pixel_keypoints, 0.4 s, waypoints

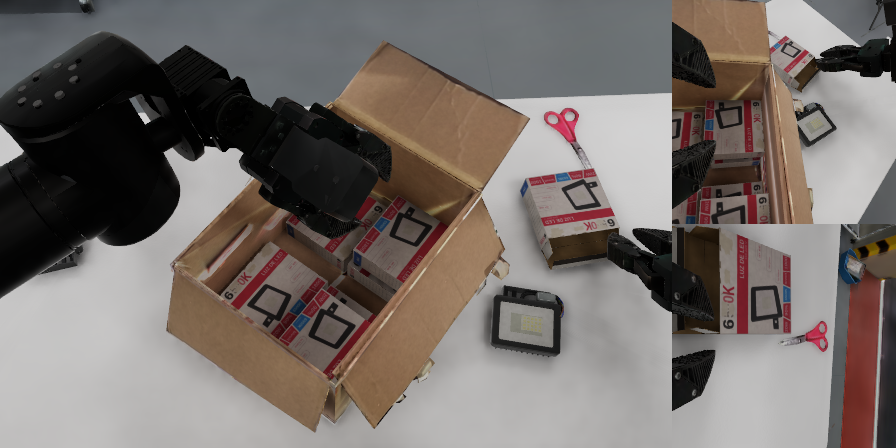R 406 18 899, -13 -35 93, 99 -15 8, 28. L 36 -27 692, 54 28 79, -54 84 7, 51. Camera 838, 0 -48 -88

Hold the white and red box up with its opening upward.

R833566520766517518796510518 L468402500516500500549424500
